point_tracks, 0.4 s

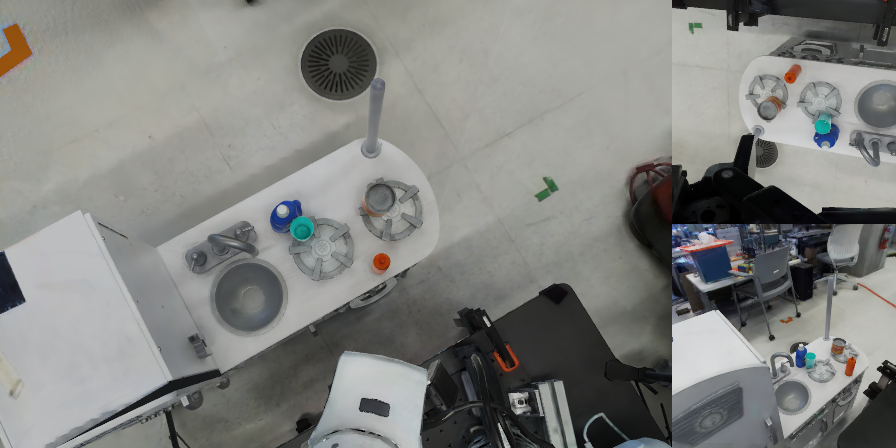R 47 176 633, 15 -2 99, -82 55 14, 88. Camera 1351, 0 -18 -98
0: (371.5, 444.7, 0.514)
1: (429.1, 372.7, 0.625)
2: (339.1, 428.4, 0.640)

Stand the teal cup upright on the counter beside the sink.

0: (352.4, 388.9, 0.569)
1: (406.9, 333.9, 0.682)
2: (324.5, 388.1, 0.694)
